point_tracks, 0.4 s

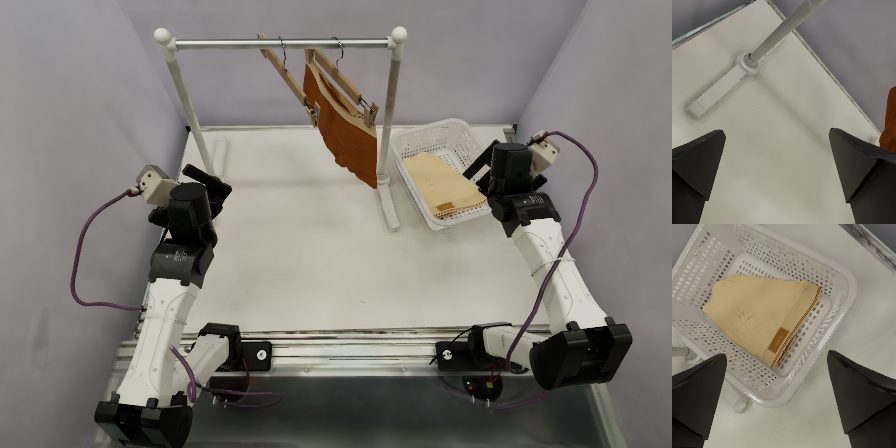R 367 -104 869, 38 -42 83, 77 63 -3, 86. L -298 -66 818, -42 -57 71, 65 -73 -21, 86. Camera 971, -1 -50 -87
0: (490.5, 198.0, 0.770)
1: (474.2, 165.5, 0.871)
2: (509.7, 193.9, 0.867)
10: (210.9, 225.3, 0.733)
11: (215.2, 176.3, 0.808)
12: (188.0, 212.1, 0.829)

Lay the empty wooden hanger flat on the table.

10: (217.4, 223.6, 0.746)
11: (223.4, 172.9, 0.810)
12: (192.1, 197.0, 0.825)
